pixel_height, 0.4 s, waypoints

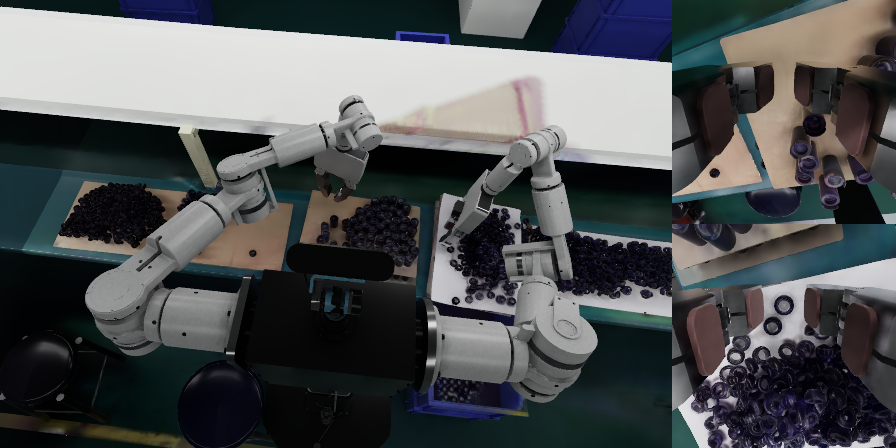R 402 1173 606, -13 99 3, 43 3 90, 49. L 18 1171 756, -9 99 5, 89 11 -44, 30. Camera 1309, 2 88 48, 100 -2 0

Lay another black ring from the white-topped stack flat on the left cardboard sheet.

R444240101500500500503 L306193134499504496571
